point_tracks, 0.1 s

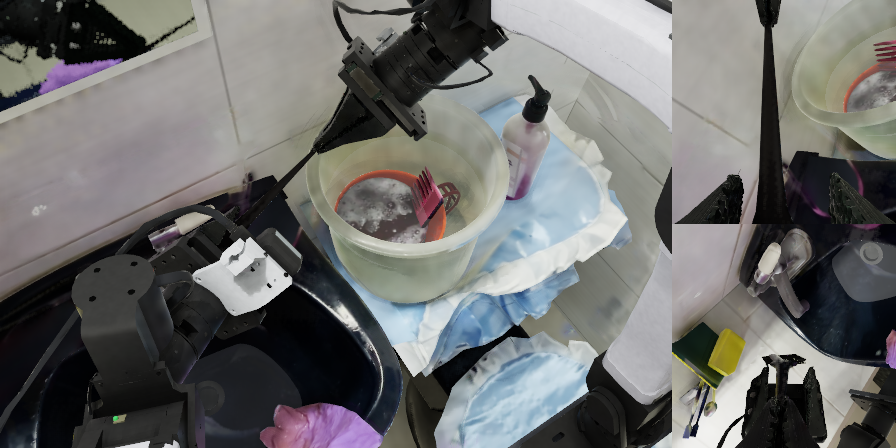R -11 -81 625, -73 57 38, 68 67 31, 4. L -88 8 620, 35 -63 69, 65 70 30, 44. Camera 825, 0 -50 -87
0: (419.0, 61.5, 0.579)
1: (316.1, 133.2, 0.621)
2: (332.7, 150.5, 0.629)
10: (182.4, 322.1, 0.537)
11: (268.4, 254.6, 0.630)
12: (223.2, 209.6, 0.611)

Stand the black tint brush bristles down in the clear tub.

0: (432.5, 37.5, 0.559)
1: (330.9, 116.2, 0.610)
2: (345.7, 129.1, 0.618)
10: (145.2, 374.2, 0.495)
11: (243.8, 292.6, 0.587)
12: (194.4, 245.4, 0.567)
